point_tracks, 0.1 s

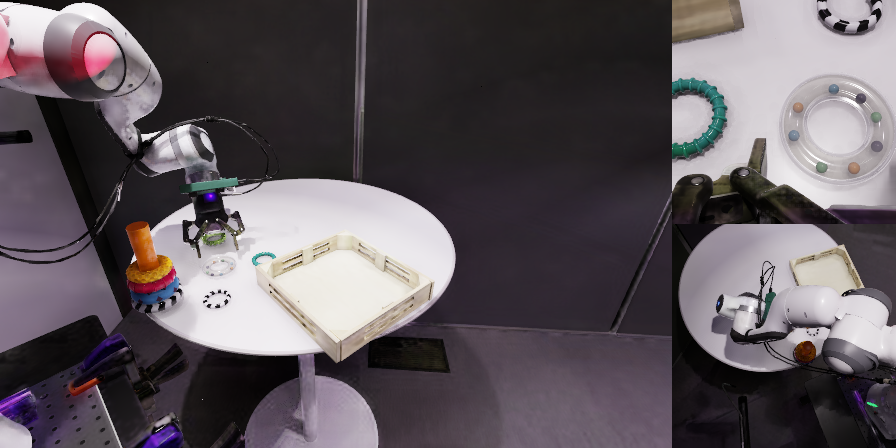R -300 80 897, 27 95 -18, -92 19 -35, 88. Camera 528, 0 -88 -48
0: (209.9, 211.5, 0.918)
1: (240.5, 250.7, 0.915)
2: (197.1, 260.0, 0.878)

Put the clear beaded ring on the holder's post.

0: (209.6, 211.2, 0.916)
1: (240.1, 250.6, 0.913)
2: (196.6, 259.9, 0.875)
